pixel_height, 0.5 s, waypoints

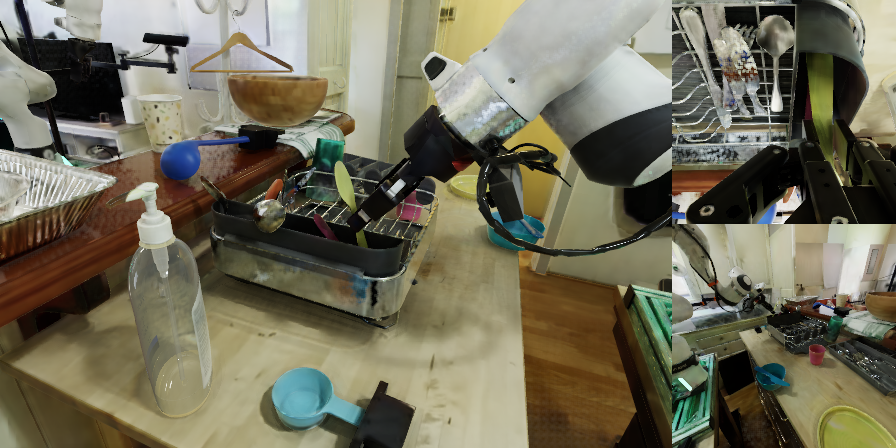R 41 209 446, -56 79 25, -41 0 -91, 16. Camera 396, 2 44 90, 100 -4 0

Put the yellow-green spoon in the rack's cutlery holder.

R362218186500500500519
